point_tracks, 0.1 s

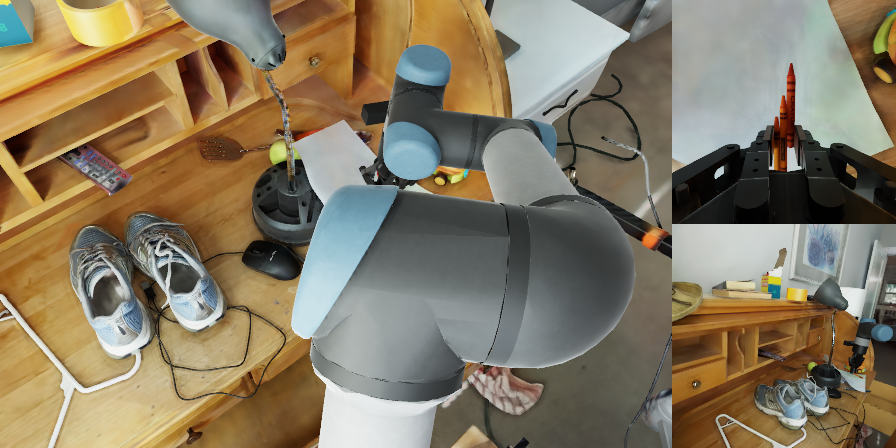R 96 -55 1022, -11 59 80, 94 -21 28, 18. Camera 1015, 0 -56 -83
0: (401.5, 147.9, 0.926)
1: (378.8, 195.7, 1.016)
2: (398.0, 191.7, 1.027)

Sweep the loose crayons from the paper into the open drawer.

0: (418.2, 159.6, 0.893)
1: (399.2, 205.6, 0.989)
2: (409.3, 202.9, 0.994)
